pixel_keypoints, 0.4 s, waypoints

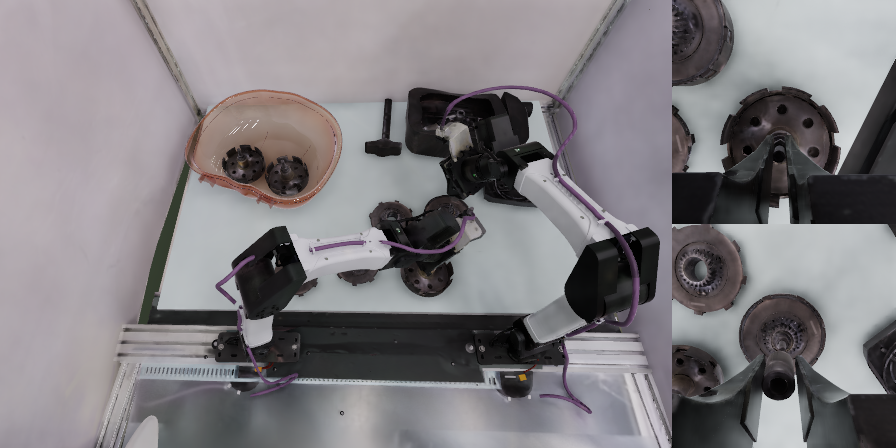R 285 -88 921, -33 0 94, 77 -59 26, 26. L 239 81 898, 65 10 75, 39 80 -45, 9. Camera 950, -6 -46 -88

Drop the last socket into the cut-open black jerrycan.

R652438500615449504620442496 L587504336627507336622495333
